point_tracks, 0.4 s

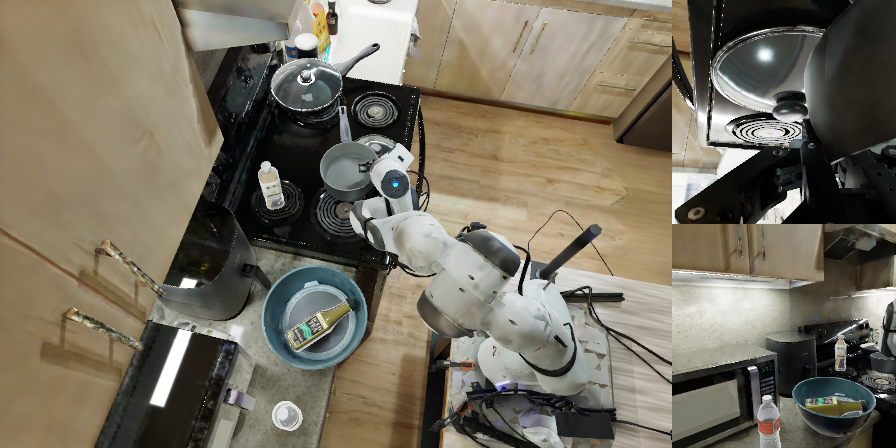R 130 -195 1411, -4 -28 96, -100 7 -2, 10. Camera 1290, -1 -45 -89
0: (382.0, 169.3, 1.296)
1: (381.3, 162.8, 1.411)
2: (372.0, 163.4, 1.410)

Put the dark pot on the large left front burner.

0: (384.3, 200.6, 1.277)
1: (377.5, 191.5, 1.392)
2: (371.4, 192.4, 1.390)
